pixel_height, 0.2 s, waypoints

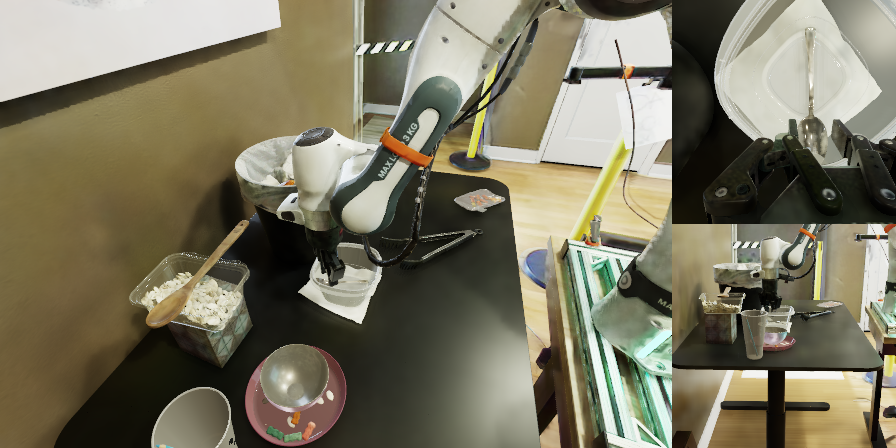R -37 563 553, 2 100 4, 42 3 -91, 41. Camera 642, -2 60 80, 100 4 0

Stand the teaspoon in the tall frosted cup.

R329279068500501503500
